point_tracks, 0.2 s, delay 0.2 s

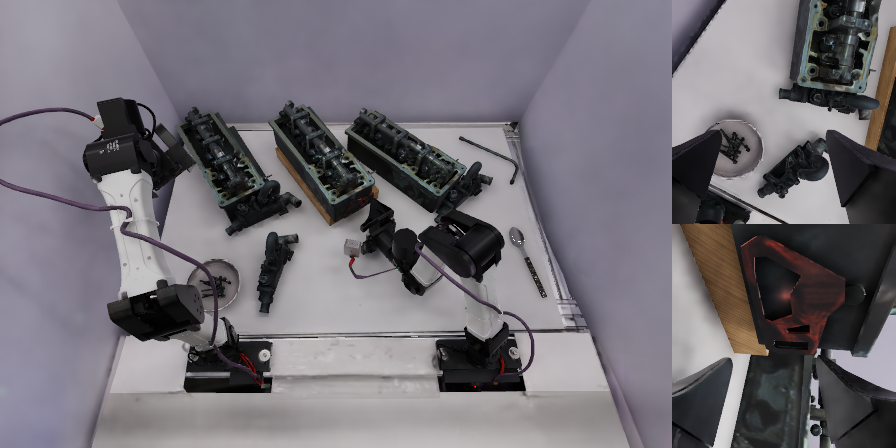R 103 -35 1047, -57 -63 52, -4 -61 -79, 70. L -365 -97 807, -26 -8 96, 75 -65 14, 86. Camera 963, -1 -49 -87
0: (400.3, 239.5, 0.984)
1: (371.8, 221.5, 1.083)
2: (372.8, 201.1, 1.012)
10: (157.2, 177.2, 0.692)
11: (188.3, 164.1, 0.815)
12: (148.7, 195.0, 0.800)

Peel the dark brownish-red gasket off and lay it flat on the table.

0: (399.7, 237.0, 0.983)
1: (370.8, 217.7, 1.078)
2: (373.2, 197.6, 1.006)
10: (157.2, 177.1, 0.692)
11: (188.2, 164.1, 0.815)
12: (148.6, 194.9, 0.800)
